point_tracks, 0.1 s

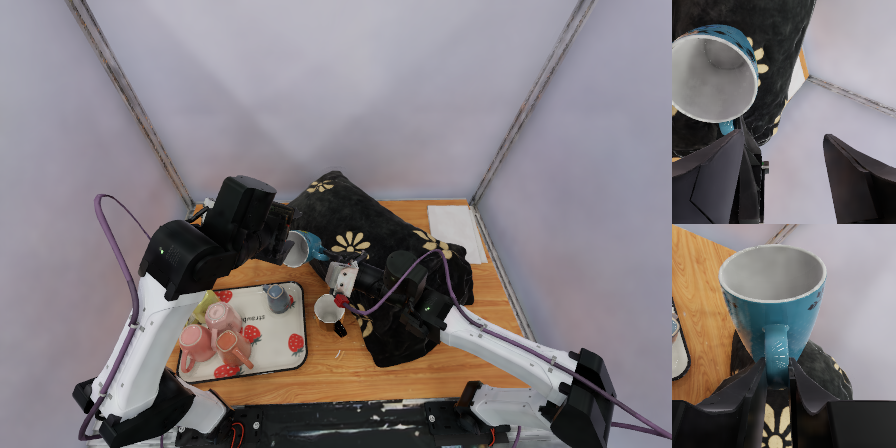R -23 75 668, -90 -33 30, 29 -94 -16, 14. L -92 9 588, 12 -19 97, 26 -94 -22, 60. Camera 891, 1 -62 -79
0: (375.5, 277.0, 0.632)
1: (323.7, 263.8, 0.670)
2: (327.9, 250.0, 0.665)
10: (269.1, 244.1, 0.471)
11: (294.5, 209.3, 0.579)
12: (285.4, 247.0, 0.597)

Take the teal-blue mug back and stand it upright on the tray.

0: (375.5, 277.0, 0.632)
1: (324.5, 261.0, 0.669)
2: (327.0, 252.8, 0.666)
10: (269.1, 246.0, 0.481)
11: (291.2, 214.5, 0.593)
12: (281.5, 251.5, 0.605)
